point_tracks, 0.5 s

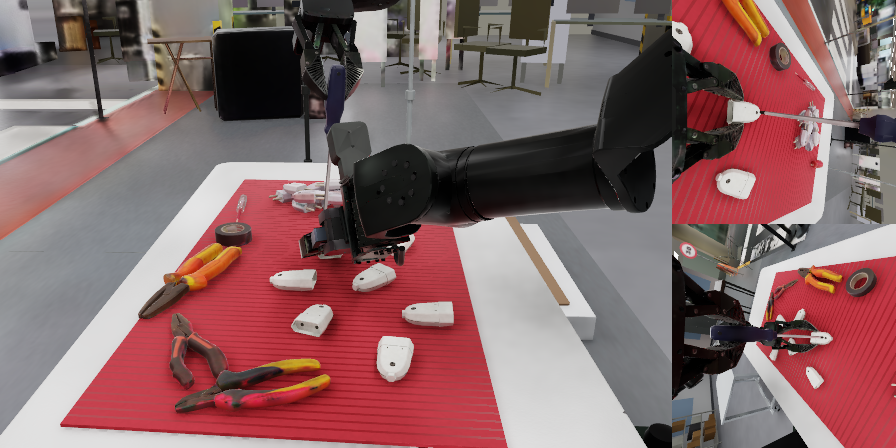R -1 -189 893, 12 90 -41, 97 -1 26, 25. L -11 39 945, -23 22 95, 96 -10 26, 37. Camera 395, 0 -93 -36
0: (325.9, 28.0, 0.943)
1: (320.0, 91.8, 0.888)
2: (350.4, 93.3, 0.899)
10: (348.3, 233.4, 0.831)
11: (346.5, 247.4, 0.952)
12: (310.1, 251.7, 0.937)

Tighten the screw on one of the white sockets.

0: (325.9, 29.9, 0.944)
1: (328.6, 94.2, 0.893)
2: (342.0, 94.8, 0.898)
10: (348.4, 233.5, 0.831)
11: (343.3, 247.8, 0.951)
12: (313.5, 251.3, 0.938)
